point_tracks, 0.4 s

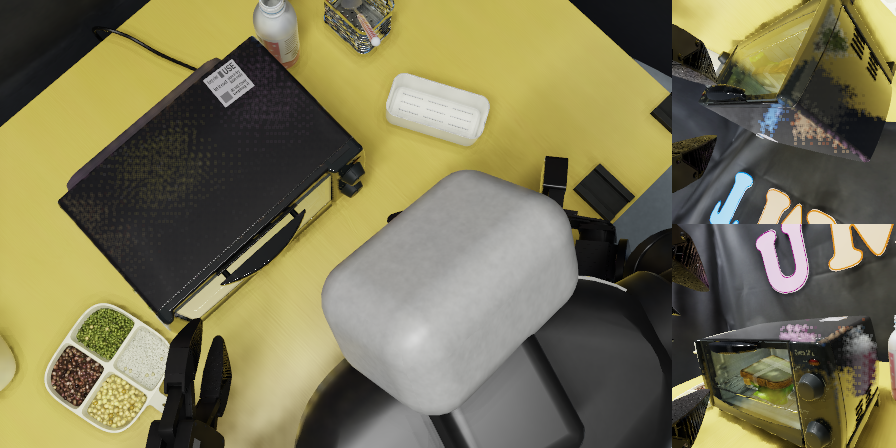R 64 11 953, -96 -15 23, 17 36 92, 92. L -157 134 915, 9 -86 51, -33 -50 -80, 50. Camera 1173, 0 -19 -98
0: (481.9, 247.2, 0.925)
1: (381.9, 216.4, 0.902)
2: (391.1, 247.1, 1.004)
10: (189.1, 432.2, 0.854)
11: (193.8, 322.4, 0.887)
12: (220.5, 344.8, 0.943)

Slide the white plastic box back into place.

0: (481.0, 242.7, 0.928)
1: (380.4, 218.3, 0.901)
2: (390.4, 241.1, 1.007)
10: (189.8, 432.7, 0.853)
11: (194.8, 322.8, 0.886)
12: (221.4, 345.2, 0.942)
